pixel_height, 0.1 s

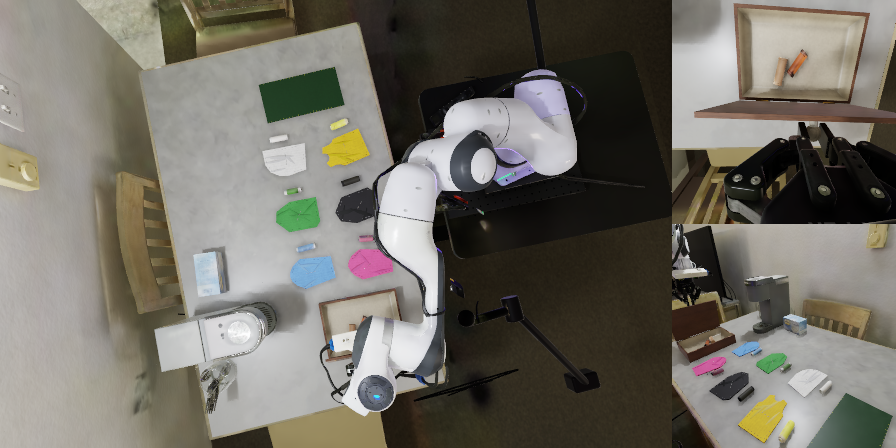R 95 1203 -240, 5 100 -2, 98 -5 20, 20. Camera 1414, 0 99 10, 100 0 0

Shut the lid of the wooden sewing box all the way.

R367337194502501506480
